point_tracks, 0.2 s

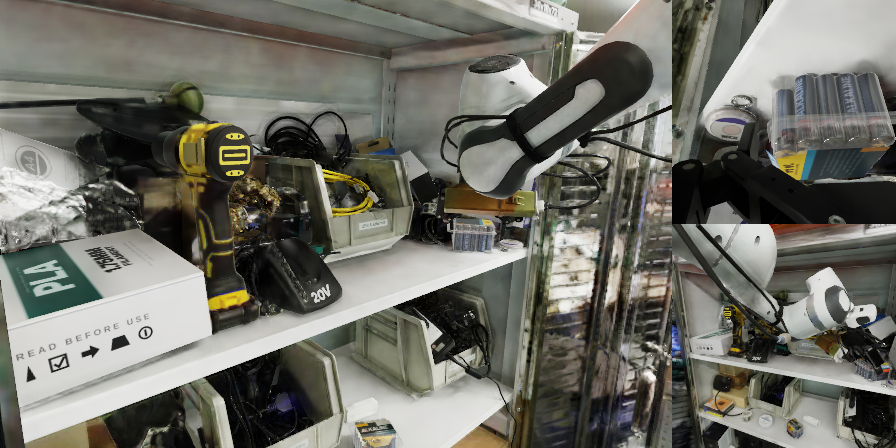R 269 17 847, 15 70 69, -96 -5 26, 88. Camera 536, 2 -98 -20
0: (481.0, 184.9, 0.764)
1: (506.1, 234.2, 0.833)
2: (447.3, 231.3, 0.861)

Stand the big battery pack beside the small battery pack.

0: (480.5, 185.4, 0.768)
1: (503.7, 234.1, 0.841)
2: (445.6, 230.5, 0.866)
